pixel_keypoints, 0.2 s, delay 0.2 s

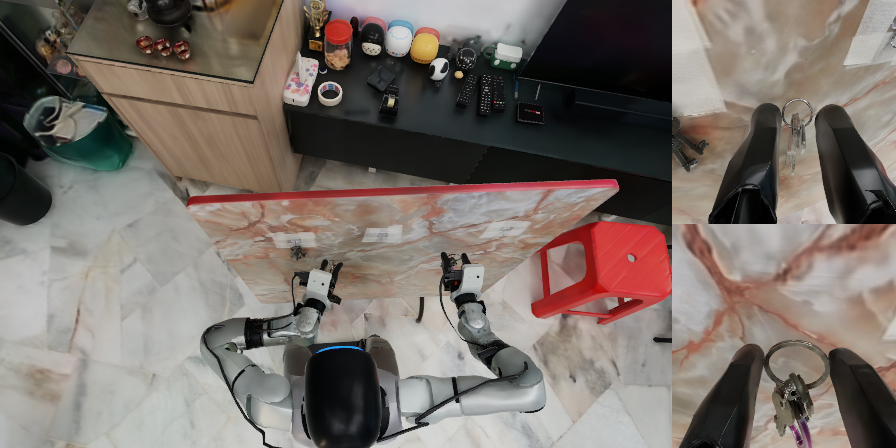R 292 88 990, -5 -75 66, 100 -5 2, 33. L -10 100 990, 29 -70 65, 95 27 -14, 17. Camera 1440, 0 -35 -94

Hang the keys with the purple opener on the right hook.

R669606497649543500666544498 L518611495536557502528552500
